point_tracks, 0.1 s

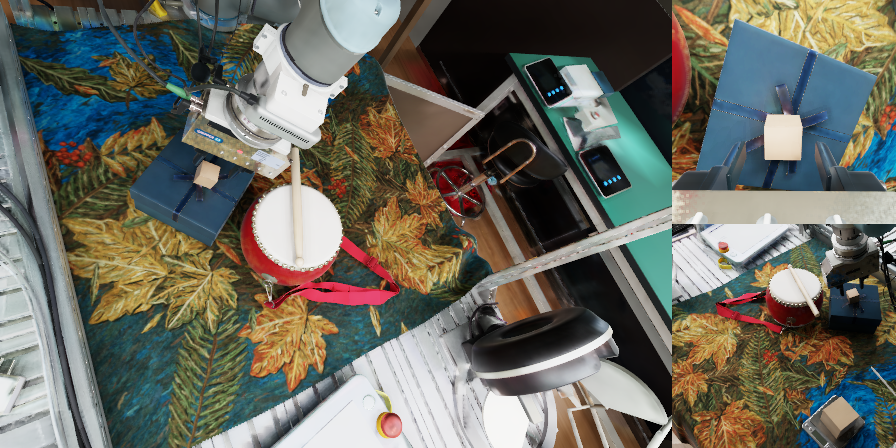R -199 -95 605, -62 33 71, -78 -29 -55, 52. Camera 668, 40 -39 -83
0: (247.3, 128.4, 0.520)
1: (234.5, 174.2, 0.624)
2: (191.9, 157.4, 0.585)

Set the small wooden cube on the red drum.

0: (241.2, 135.5, 0.532)
1: (229.5, 179.0, 0.637)
2: (187.7, 163.1, 0.598)
